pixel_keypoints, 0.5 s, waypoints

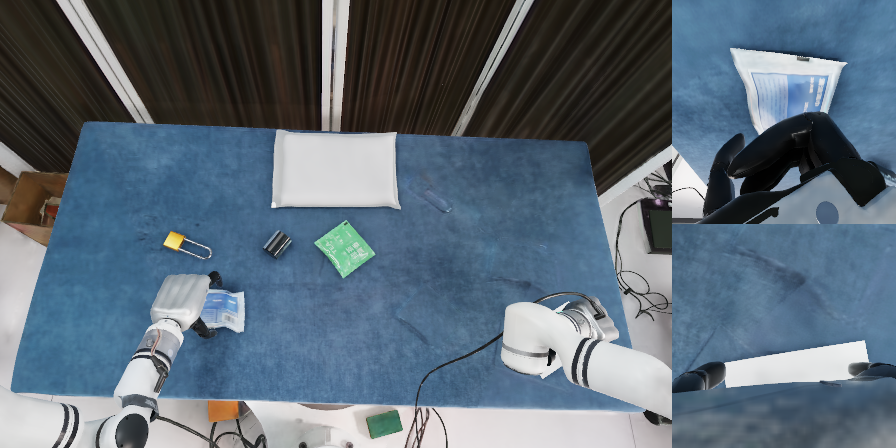R 420 188 852, -27 9 96, 93 -24 29, 97, tips -23 72 138, -29 156 142, -33 83 89, -45 83 72, -61 80 64. L -234 164 851, 38 38 84, 3 -91 40, 84, tips 4 78 137, 15 149 145, 23 84 90, 37 81 75, 53 79 68. Camera 885, 3 -38 -92

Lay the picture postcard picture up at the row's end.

R769657503690660501740631503 L333599481381580485373666482t500501500
